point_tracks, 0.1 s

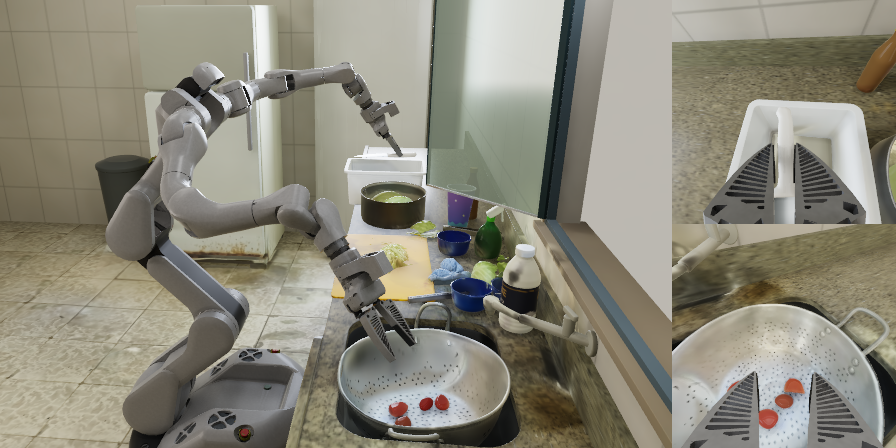R 139 268 1285, 53 84 -14, -61 27 -74, 69. L 261 -298 2456, 55 74 39, 3 45 -89, 26. Camera 920, 0 -94 -34
0: (370.1, 300.1, 1.302)
1: (410.4, 338.9, 1.318)
2: (388.5, 356.1, 1.252)
10: (383.7, 129.2, 2.409)
11: (399.6, 154.1, 2.435)
12: (398.2, 150.4, 2.477)

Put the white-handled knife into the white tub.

0: (370.1, 300.1, 1.302)
1: (410.5, 338.8, 1.319)
2: (388.4, 356.2, 1.252)
10: (383.0, 128.9, 2.419)
11: (398.8, 153.2, 2.450)
12: (397.5, 150.0, 2.485)
